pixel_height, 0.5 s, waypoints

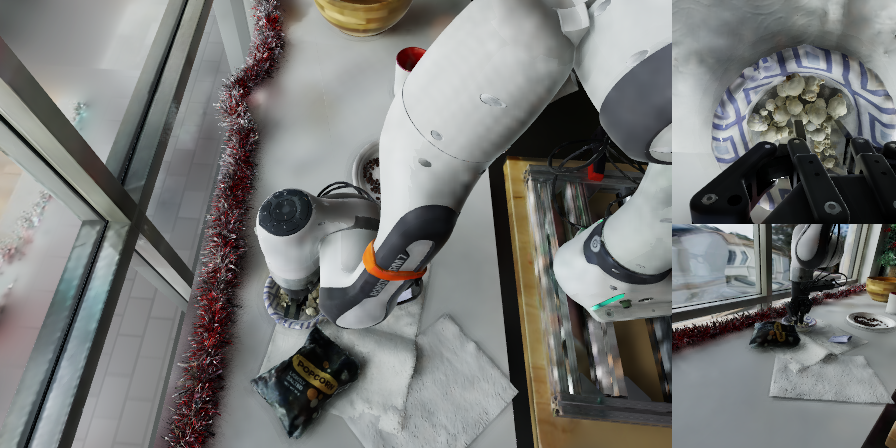R -59 816 260, 1 100 0, -22 0 -98, 28. Camera 851, 0 89 46, 100 0 0

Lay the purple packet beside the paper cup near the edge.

R315282113500491500543
